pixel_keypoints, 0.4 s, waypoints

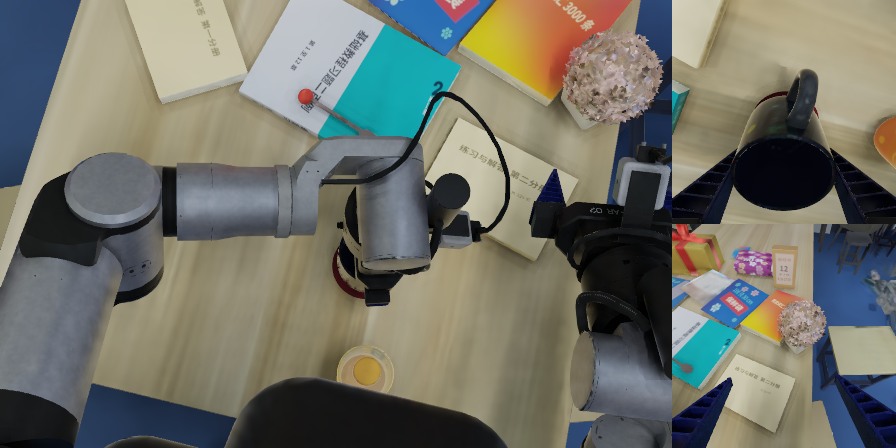R 291 -48 906, 9 -68 73, 100 8 -5, 103. L 43 41 1078, 1 23 97, 6 97 -23, 82. Camera 1124, 0 -23 -97

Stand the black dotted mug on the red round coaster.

L536522508533585512531517503
